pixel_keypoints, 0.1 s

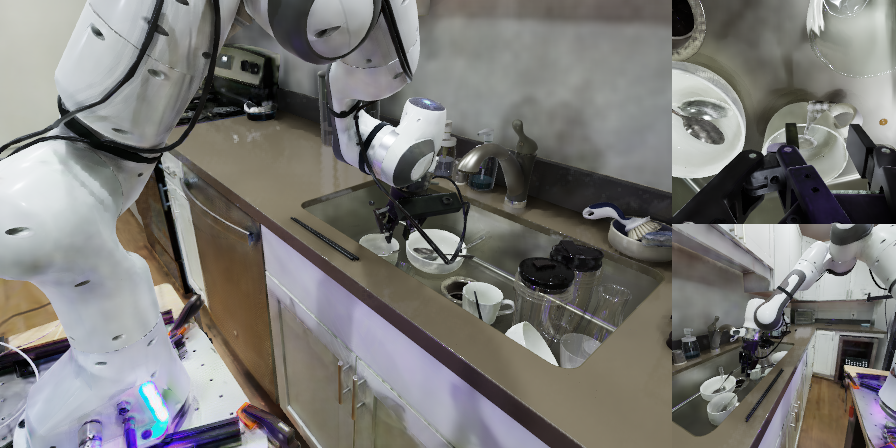R 147 30 973, -6 73 68, -96 14 -24, 41. Camera 467, -1 -88 -48

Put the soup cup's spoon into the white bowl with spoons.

R567473517569526514549531516
